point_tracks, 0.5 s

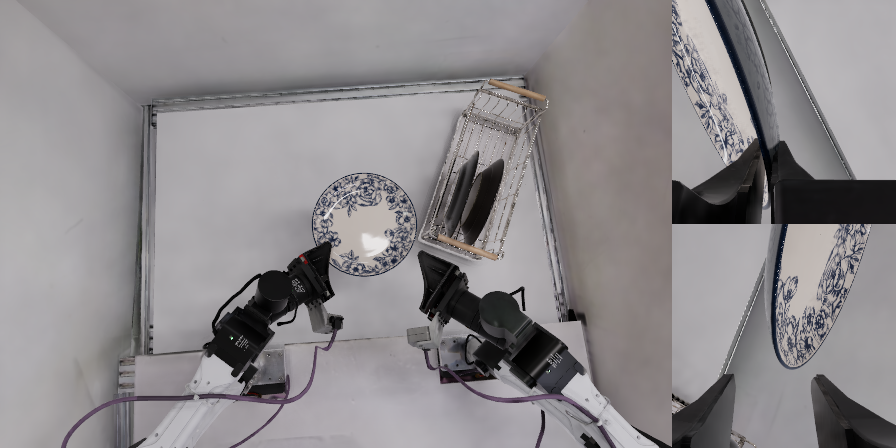R 176 77 715, -70 -41 59, -41 -45 -79, 42. L -21 56 754, 71 -38 59, -42 44 79, 4. Camera 1031, 0 -17 -98
0: (481.2, 294.3, 0.645)
1: (427.8, 268.2, 0.740)
2: (421.1, 257.0, 0.691)
10: (280.0, 277.8, 0.683)
11: (323.8, 253.1, 0.763)
12: (328.4, 248.6, 0.744)

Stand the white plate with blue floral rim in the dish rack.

0: (481.5, 294.1, 0.643)
1: (427.9, 267.7, 0.738)
2: (421.4, 256.4, 0.689)
10: (279.5, 277.8, 0.683)
11: (323.6, 252.5, 0.762)
12: (327.3, 248.8, 0.747)
